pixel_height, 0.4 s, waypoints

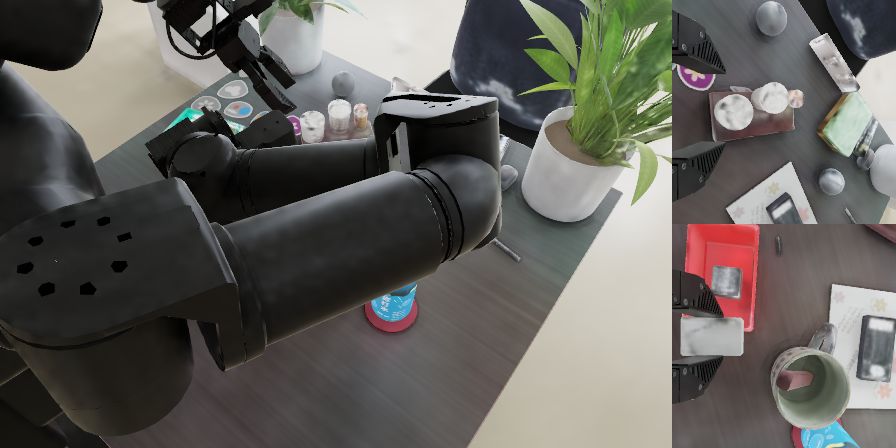R -128 679 471, 14 98 10, 57 0 -82, 40. L -91 658 822, 57 82 4, 7 1 -100, 72. Camera 790, 0 79 61, 100 0 0

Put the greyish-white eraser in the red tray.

R237228100500505501460 L290097132500500500499
